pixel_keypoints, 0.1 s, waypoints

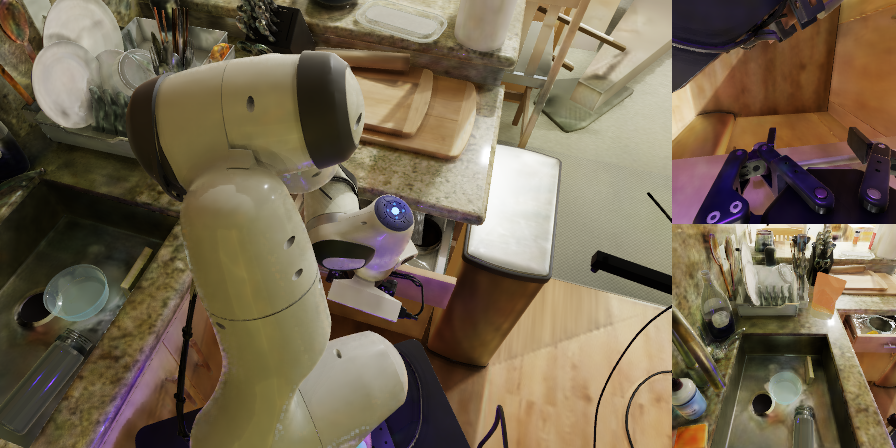R 42 159 1051, -15 52 84, -94 -33 3, 82. Camera 1003, 1 -61 -80

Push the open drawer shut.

R533572517547618513501596518
